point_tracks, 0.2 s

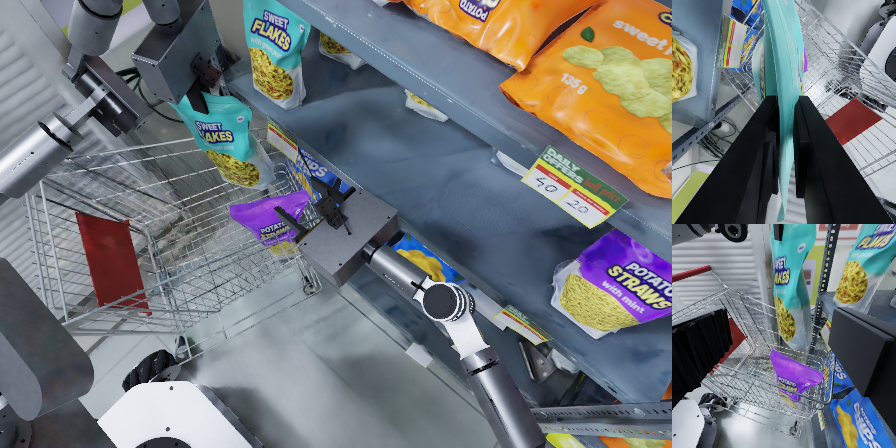R -61 -41 727, -68 -49 54, 70 -65 30, 72. L -238 -216 756, -1 41 91, -36 85 -39, 8. Camera 809, 0 -41 -91
0: (349.7, 235.6, 0.661)
1: (280.6, 217.5, 0.713)
2: (319.7, 183.5, 0.740)
10: (180.0, 49.1, 0.647)
11: (198.3, 108.0, 0.751)
12: (205.9, 96.5, 0.762)

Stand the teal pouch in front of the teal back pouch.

0: (351.0, 235.6, 0.662)
1: (282.0, 217.4, 0.714)
2: (321.1, 183.4, 0.741)
10: (186.5, 42.9, 0.599)
11: (205.5, 104.6, 0.705)
12: (212.7, 96.3, 0.712)
